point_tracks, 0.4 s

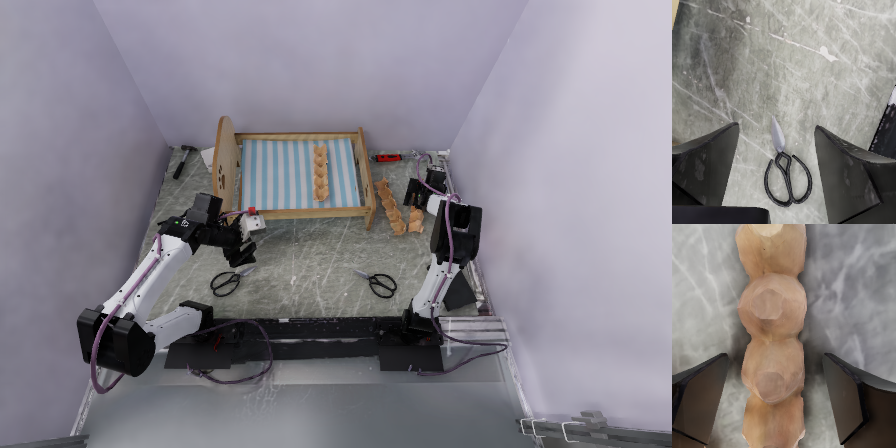R 318 -81 1181, 12 -20 97, 97 23 -7, 80. L -247 73 899, 61 19 77, 34 81 -47, 66. Camera 974, 6 -51 -86
0: (424.5, 207.6, 1.064)
1: (406.5, 199.8, 1.184)
2: (432.6, 205.8, 1.177)
10: (212.8, 243.2, 0.807)
11: (254.0, 261.9, 0.879)
12: (247.8, 236.7, 0.919)

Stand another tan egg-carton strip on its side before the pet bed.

0: (424.5, 207.6, 1.064)
1: (410.8, 200.8, 1.183)
2: (428.4, 204.8, 1.178)
